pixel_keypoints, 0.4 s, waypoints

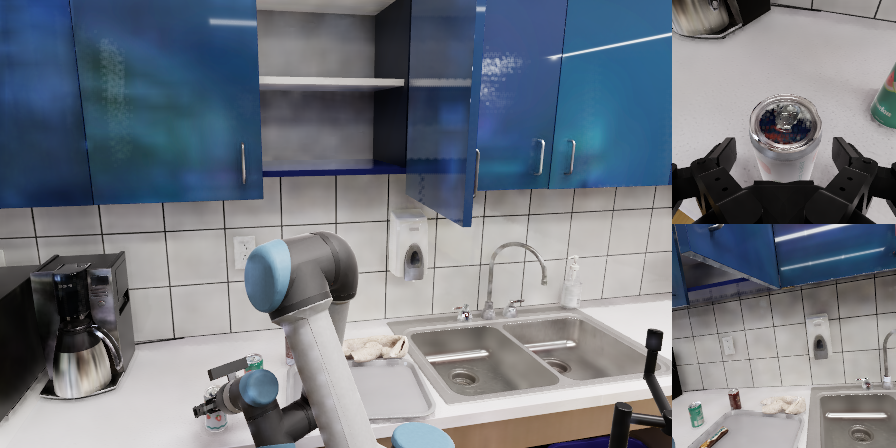R -307 462 1177, -52 42 75, 78 -13 62, 85. Camera 784, 0 -98 -22

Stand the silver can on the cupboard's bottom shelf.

R397764508369780518392766497
